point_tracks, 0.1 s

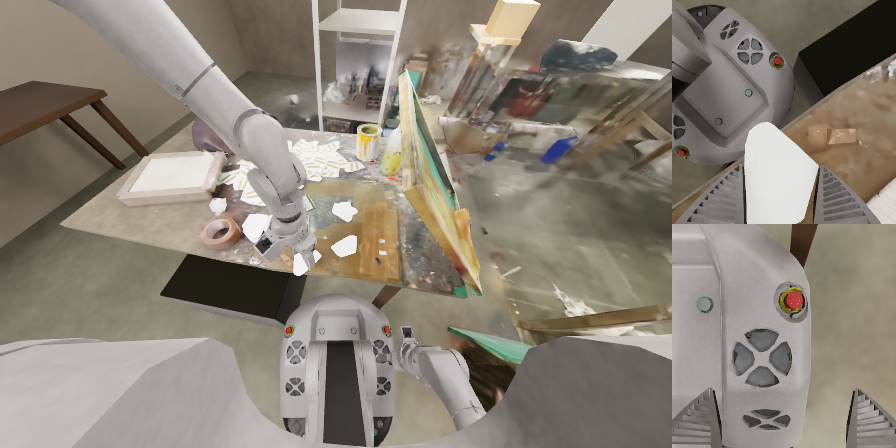R 241 542 771, -2 54 84, 100 1 1, 119. L -106 111 603, -1 56 83, -72 -57 38, 65. Base. Head 0 55. Camera 609, 1 -57 -82
0: (404.2, 358.0, 0.670)
1: (378.0, 356.2, 0.770)
2: (411.7, 356.2, 0.772)
10: (296.9, 240.3, 0.504)
11: (294.4, 250.3, 0.619)
12: (311.9, 267.4, 0.587)
base: (0.000, 0.000, 0.000)
head: (0.000, 0.965)

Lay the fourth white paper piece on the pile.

0: (404.3, 358.0, 0.670)
1: (378.0, 356.2, 0.770)
2: (411.7, 356.3, 0.772)
10: (296.1, 238.2, 0.494)
11: (294.1, 249.2, 0.608)
12: (311.0, 265.6, 0.578)
head: (0.000, 0.962)
